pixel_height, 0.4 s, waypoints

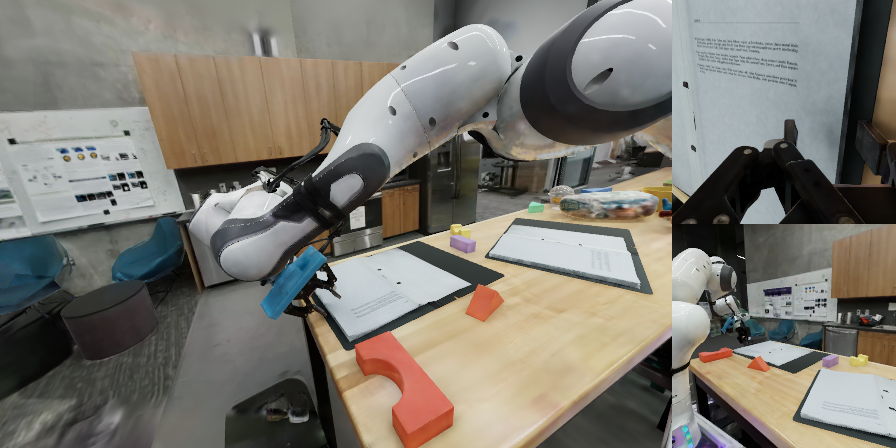R -49 340 463, 56 79 25, -71 61 -35, 45. Camera 369, -3 30 95, 100 10 0

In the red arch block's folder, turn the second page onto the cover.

R329301035502502502499
